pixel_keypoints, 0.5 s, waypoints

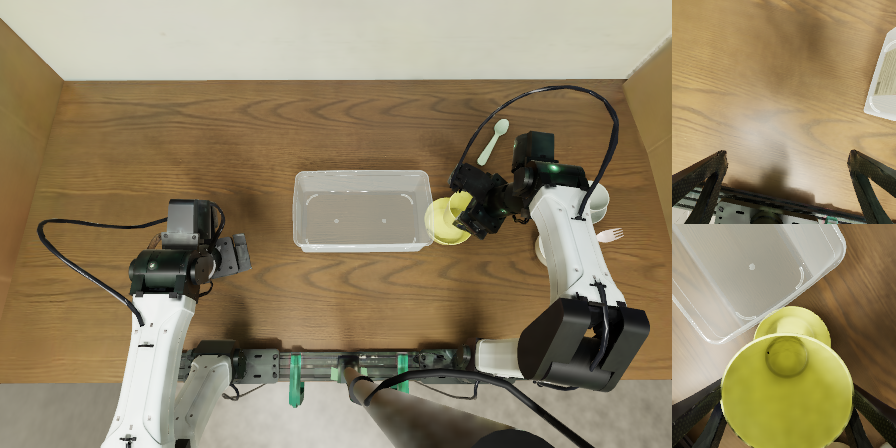R 276 -30 804, -29 13 95, 56 -78 27, 75. L -232 64 747, -8 0 100, 97 -22 8, 92. Camera 911, 0 -32 -95

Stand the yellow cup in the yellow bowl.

R658466553613503548630461543 L366558500412539500353560500
